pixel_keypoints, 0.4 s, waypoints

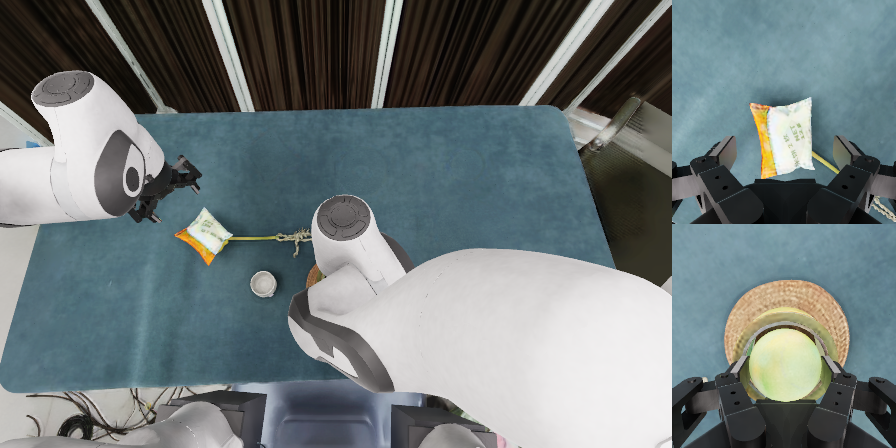R 8 112 759, 0 37 93, -50 80 -32, 61. L -325 -41 728, -1 37 93, 72 -64 26, 85. Camera 818, 0 -37 -93

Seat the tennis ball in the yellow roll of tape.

R506551466517543477491608466 L313426500362447499321492501
